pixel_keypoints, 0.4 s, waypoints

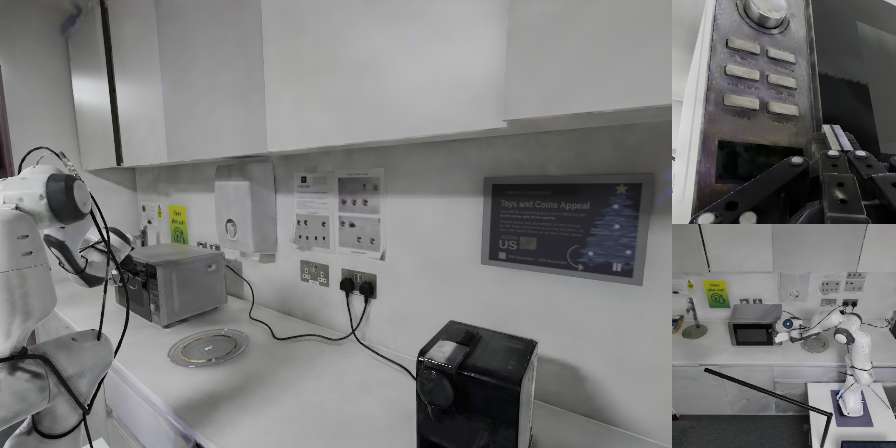R -733 205 1258, 15 58 80, -98 -4 21, 0. Camera 554, -1 -99 -13

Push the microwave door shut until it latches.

R290551519313572520310572519
